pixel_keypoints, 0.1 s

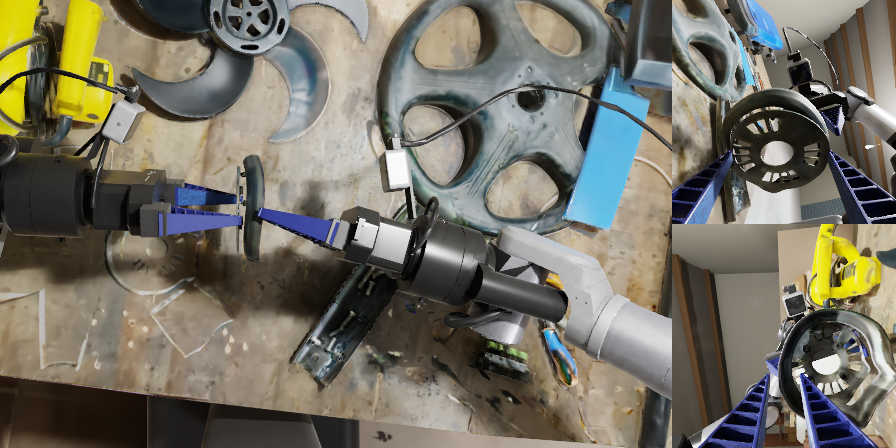R -73 -11 614, -93 -34 -14, -16 3 99, 32. L -115 -19 654, 99 1 15, 14 26 -95, 94. Camera 861, 16 -3 -99

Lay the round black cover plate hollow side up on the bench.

R534536498430479524429480473 L288473500398488532399465472
